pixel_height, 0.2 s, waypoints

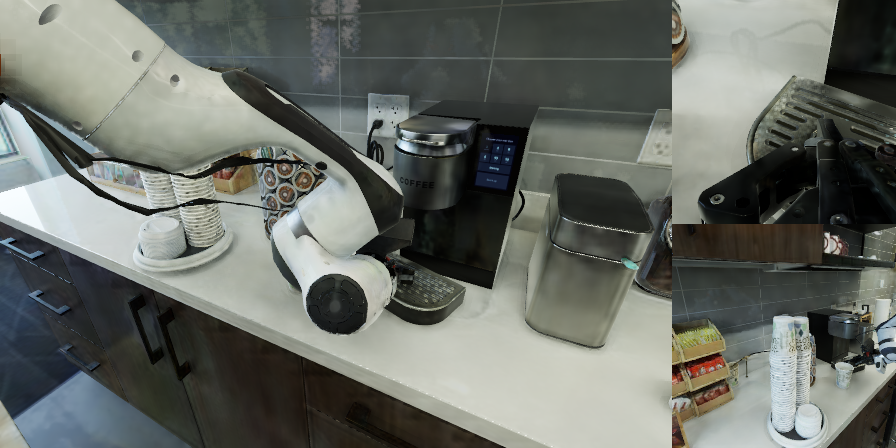R 91 408 582, 28 45 85, 95 0 -31, 0. Camera 460, -1 47 88, 100 2 0

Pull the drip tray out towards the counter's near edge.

R369280048497498501501
